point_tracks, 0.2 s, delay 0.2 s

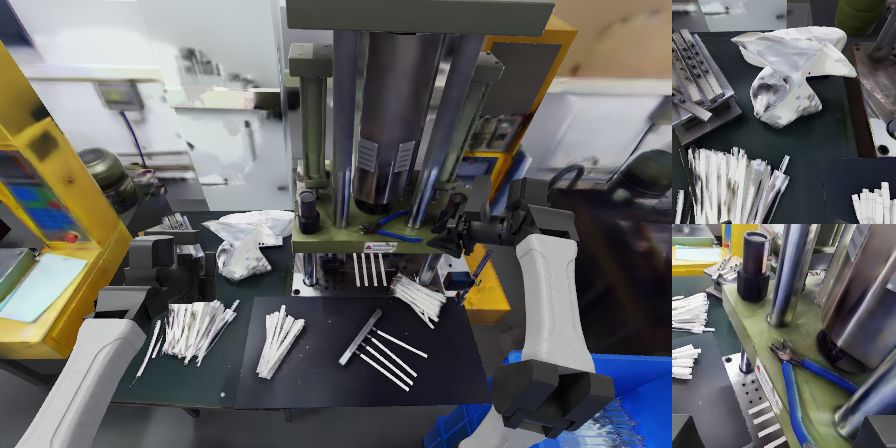R 218 31 703, -80 -7 60, 44 -75 50, 34. L -310 145 709, -3 -8 100, 100 1 3, 74. Camera 909, 3 -69 -72
0: (493.0, 244.0, 0.631)
1: (430.4, 247.5, 0.690)
2: (437.5, 228.7, 0.717)
10: (171.1, 306.9, 0.589)
11: (218.7, 289.0, 0.710)
12: (176.3, 288.7, 0.708)

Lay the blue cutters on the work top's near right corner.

0: (487.2, 232.5, 0.657)
1: (427.4, 241.1, 0.711)
2: (432.0, 221.9, 0.737)
10: (171.1, 306.9, 0.590)
11: (218.7, 289.0, 0.710)
12: (176.3, 288.8, 0.708)
